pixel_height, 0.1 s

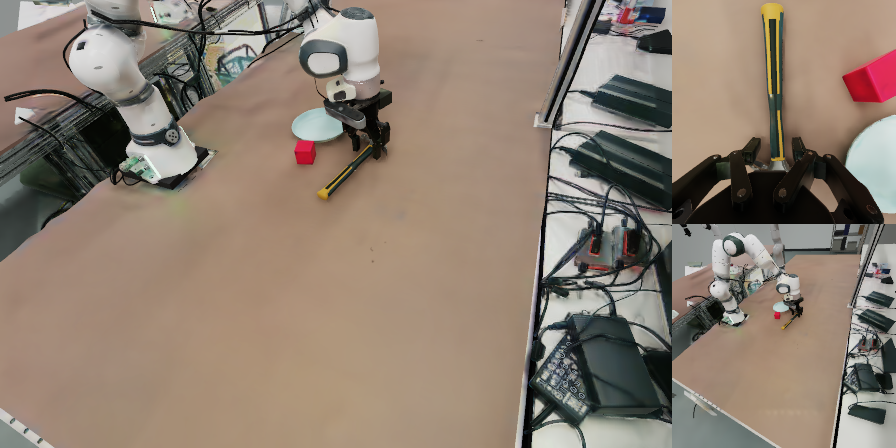R 21 628 820, 0 100 0, -78 0 62, 50. Camera 646, -8 75 66, 99 11 0

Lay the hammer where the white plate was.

R367152018500499500499
